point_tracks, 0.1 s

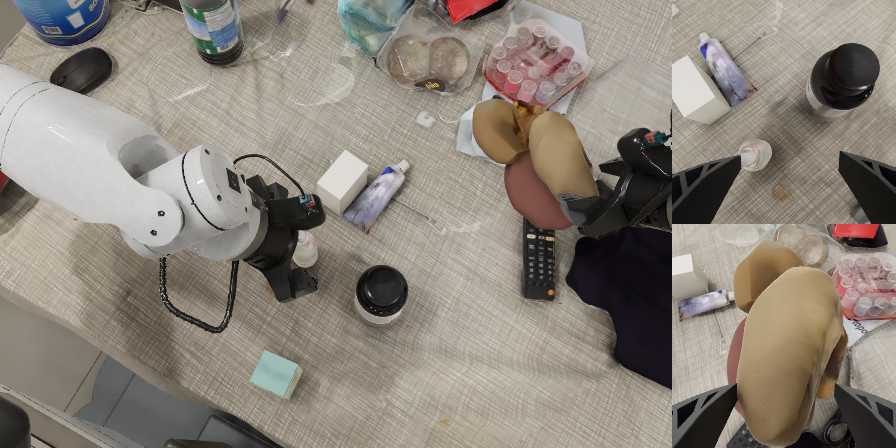R 306 -43 814, -34 -18 92, 81 -56 19, 67. L -40 35 833, 38 20 90, 29 90 -33, 79. Camera 951, 0 -32 -95
0: (667.5, 202.9, 0.703)
1: (562.1, 208.1, 0.806)
2: (614.9, 169.0, 0.823)
10: (256.7, 233.6, 0.725)
11: (315.0, 289.5, 0.817)
12: (293.2, 216.3, 0.849)

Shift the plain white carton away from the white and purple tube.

0: (667.5, 202.8, 0.703)
1: (574.6, 198.7, 0.810)
2: (602.5, 178.0, 0.819)
10: (275.5, 209.0, 0.744)
11: (333.5, 256.9, 0.841)
12: (297.3, 192.2, 0.870)
